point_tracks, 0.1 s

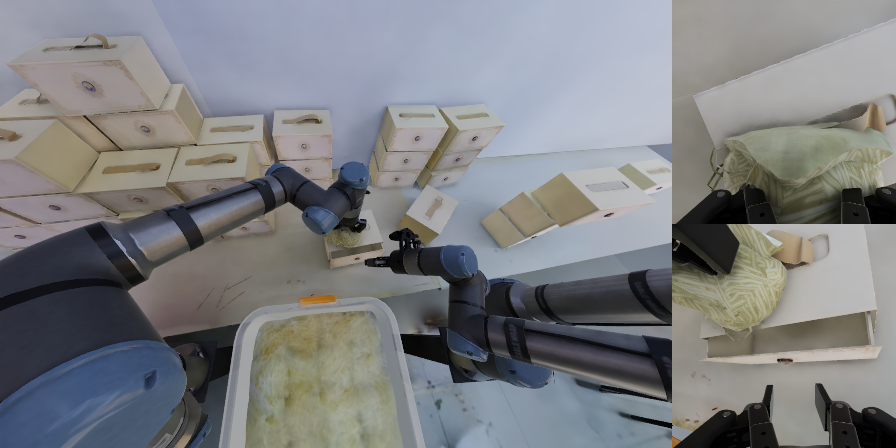R 131 140 691, -53 18 83, 85 8 52, 42. L 32 32 722, -4 49 87, 99 12 -2, 50. Camera 785, 4 -49 -87
0: (397.8, 261.6, 0.591)
1: (365.2, 262.3, 0.675)
2: (377.9, 261.8, 0.707)
10: (347.2, 215.9, 0.617)
11: (353.4, 233.5, 0.721)
12: (335.3, 231.2, 0.722)

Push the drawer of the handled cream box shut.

0: (383.7, 268.2, 0.624)
1: (354.3, 268.1, 0.707)
2: (366.9, 267.4, 0.740)
10: (347.2, 215.9, 0.617)
11: (348.3, 232.9, 0.721)
12: (340.4, 231.9, 0.722)
